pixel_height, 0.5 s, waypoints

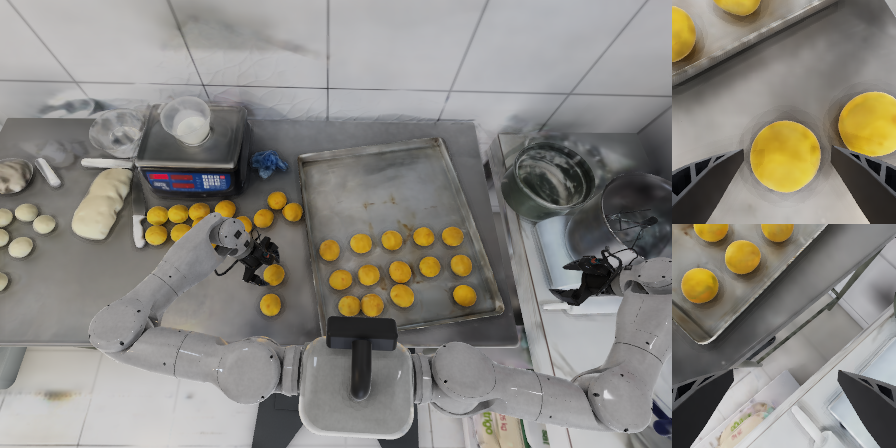R 671 980 263, -33 90 29, 65 0 76, 88. L -194 1078 317, 37 91 -16, -36 -1 -93, 84. Camera 1135, 1 91 41, 100 -1 0

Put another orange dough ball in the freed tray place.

R562281155500500500501 L280237090501491499501
